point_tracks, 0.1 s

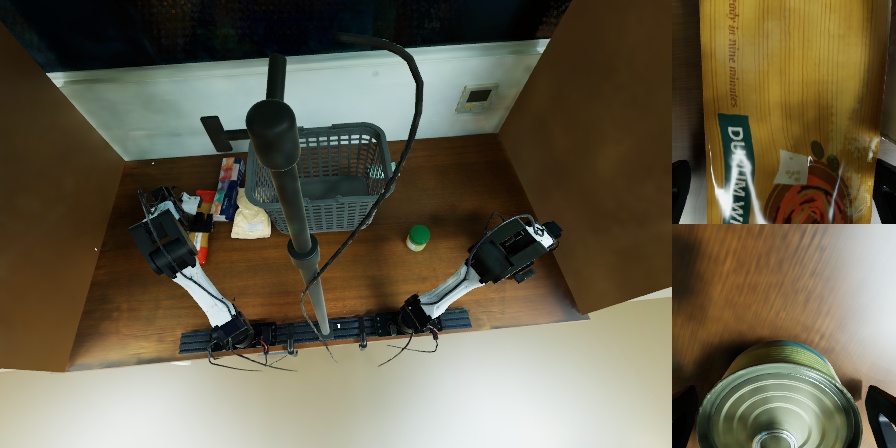R 574 138 1046, 14 40 90, 48 77 -42, 104. L -508 8 1137, 1 16 99, 100 -2 0, 104. Camera 1014, -1 -47 -88
0: (518.9, 253.2, 0.938)
1: (492.1, 249.8, 1.072)
2: (518.1, 279.9, 1.021)
10: (182.6, 220.9, 1.019)
11: (215.6, 226.0, 1.137)
12: (182.0, 226.6, 1.138)

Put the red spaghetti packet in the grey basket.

0: (519.0, 253.3, 0.938)
1: (492.0, 249.7, 1.072)
2: (518.1, 280.0, 1.021)
10: (183.4, 221.6, 1.022)
11: (216.4, 226.9, 1.139)
12: (183.0, 227.6, 1.141)
